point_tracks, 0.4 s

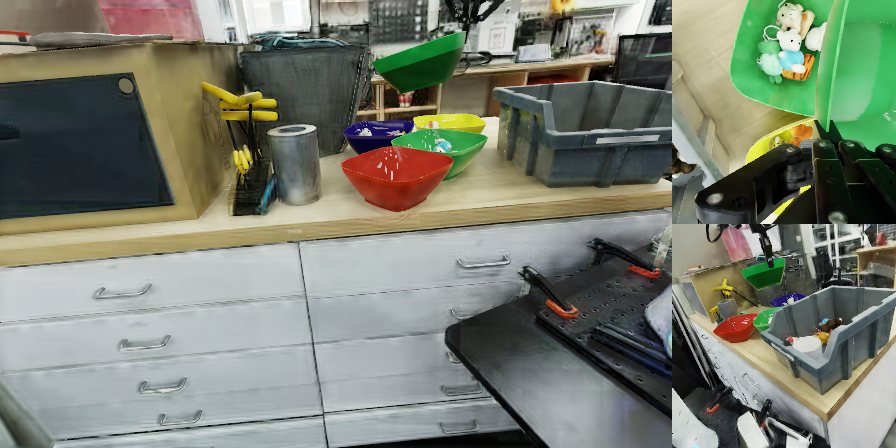R 283 -412 717, -6 83 56, -90 -29 33, 3. Camera 301, -7 -88 -47
0: (481.0, -31.8, 0.650)
1: (469.6, 37.7, 0.713)
2: (459.1, 36.7, 0.721)

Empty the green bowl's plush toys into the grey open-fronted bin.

0: (416.3, 19.0, 0.676)
1: (402.7, 79.9, 0.751)
2: (395.1, 77.0, 0.757)
